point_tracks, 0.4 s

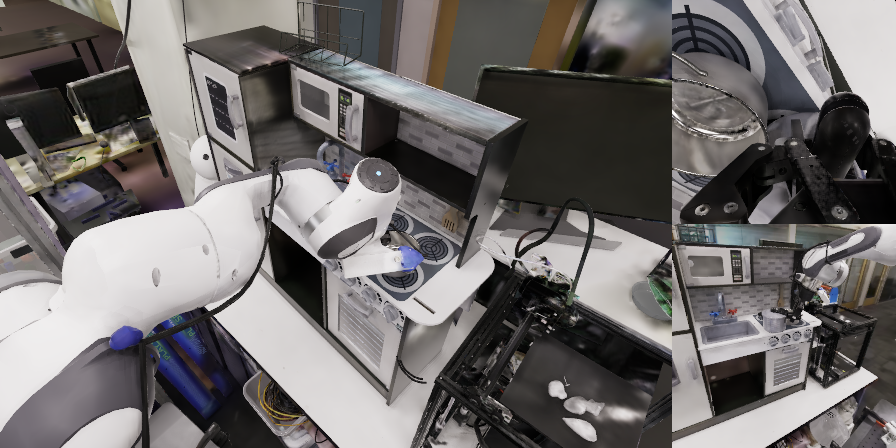R 47 72 881, -6 44 90, -98 12 -12, 39. Camera 1237, 0 -74 -68
0: (362.0, 233.7, 0.773)
1: (368.0, 252.9, 0.884)
2: (343.6, 256.2, 0.877)

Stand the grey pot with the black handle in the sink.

0: (360.9, 234.7, 0.772)
1: (366.9, 253.8, 0.884)
2: (342.6, 257.2, 0.876)
